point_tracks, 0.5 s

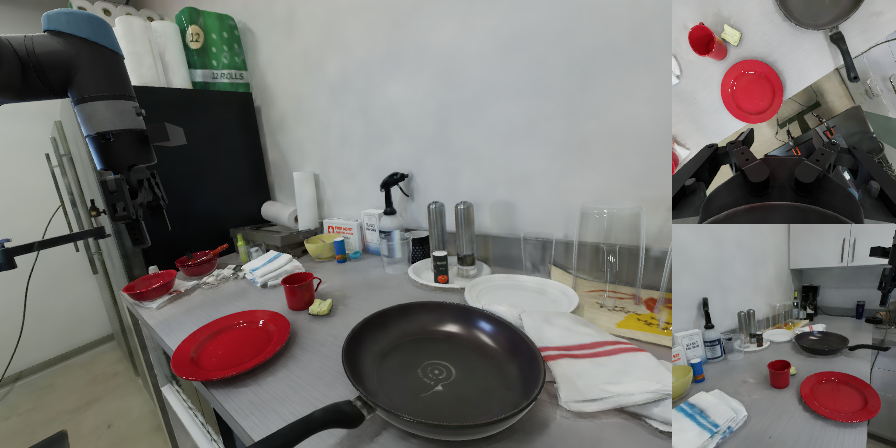R -288 18 470, 17 95 25, 22 21 -95, 85. Camera 392, -14 -97 -22
0: (126.6, 158.9, 0.439)
1: (164.1, 227.9, 0.520)
2: (139.9, 244.8, 0.420)

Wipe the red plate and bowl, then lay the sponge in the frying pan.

0: (228.4, 192.3, 0.571)
1: (235.1, 244.6, 0.647)
2: (264.0, 250.8, 0.579)
